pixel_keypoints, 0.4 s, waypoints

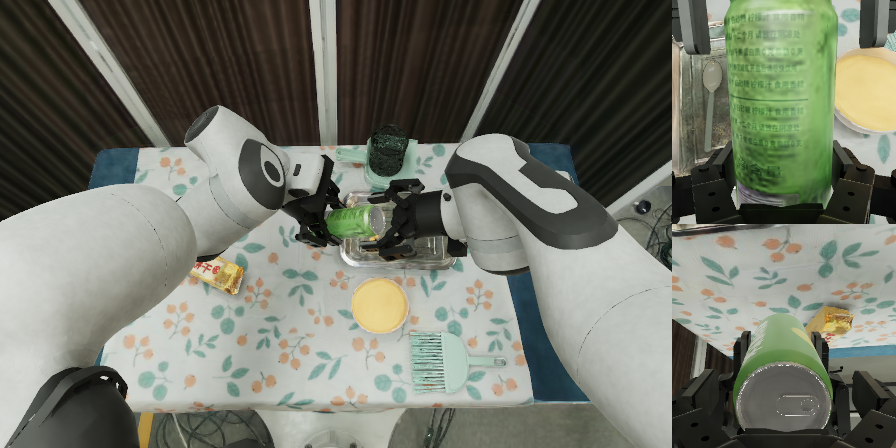R 59 -3 771, -80 10 59, -18 90 -40, 85. L 4 2 818, 58 43 69, -21 90 -39, 54. Camera 911, -1 -39 -92

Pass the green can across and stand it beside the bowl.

R591485503534471494527518516 L462457500500514510504489491
